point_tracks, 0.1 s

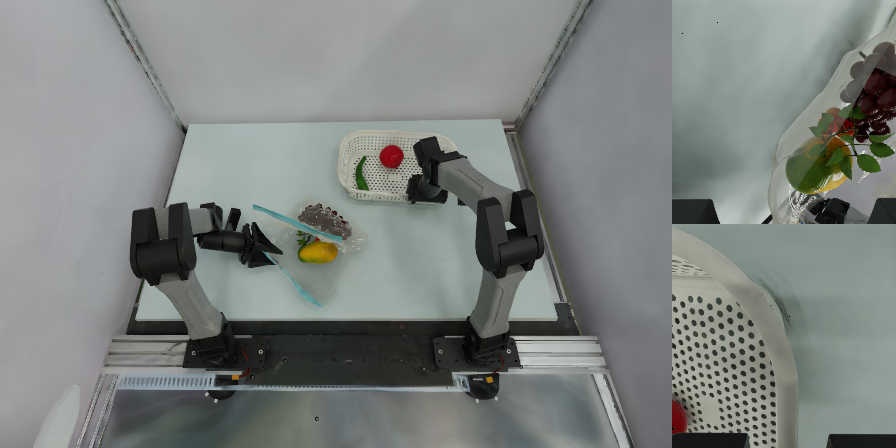R 205 -79 1060, 6 20 98, -7 98 -20, 10. L -161 91 996, 87 17 46, 39 -80 -45, 31. Camera 955, -3 -50 -87
0: (413.6, 183.6, 0.943)
1: (407.7, 191.6, 1.063)
2: (407.4, 201.5, 1.057)
10: (231.7, 252.0, 0.940)
11: (279.2, 250.6, 0.984)
12: (273.2, 264.9, 1.007)

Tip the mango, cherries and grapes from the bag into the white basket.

0: (409.2, 186.5, 0.937)
1: (404.0, 195.9, 1.056)
2: (403.8, 202.6, 1.052)
10: (231.7, 252.1, 0.940)
11: (277.4, 255.0, 0.991)
12: (275.0, 260.7, 1.000)
